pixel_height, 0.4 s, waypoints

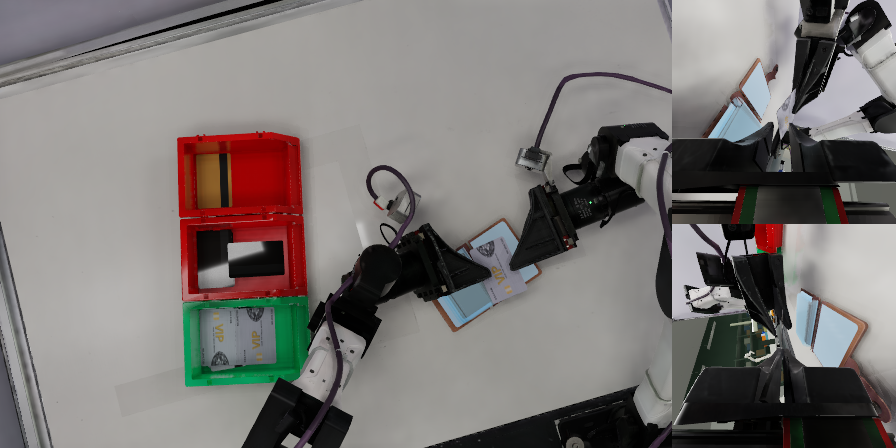R 263 1089 64, -90 23 -36, 22 97 7, 0. L 207 1097 48, 89 28 35, 27 -96 9, 26. Camera 1162, 0 99 11, 100 0 0

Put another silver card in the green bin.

R516260074500500500499 L479270063498501499501
